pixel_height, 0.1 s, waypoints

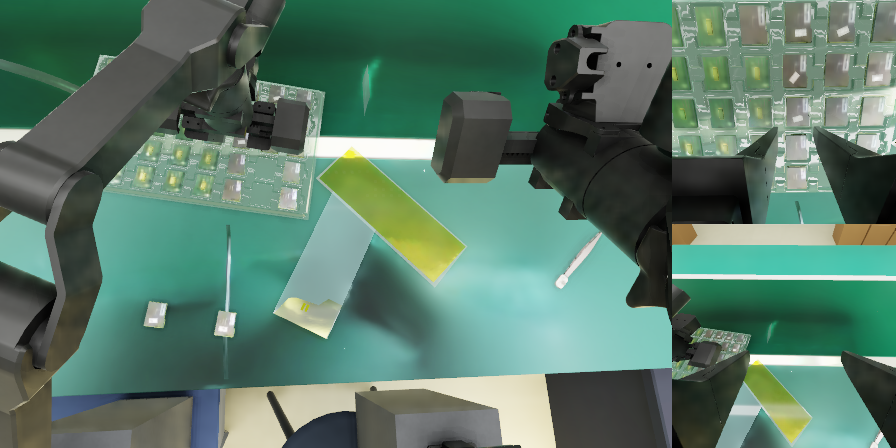R 198 318 201, -5 65 76, 100 1 5, 85. L -69 554 274, 1 99 10, 99 0 -12, 32. Camera 590, 12 95 27, 99 -12 0

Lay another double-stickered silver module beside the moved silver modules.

R517109273500500500500 L241131034500500500501
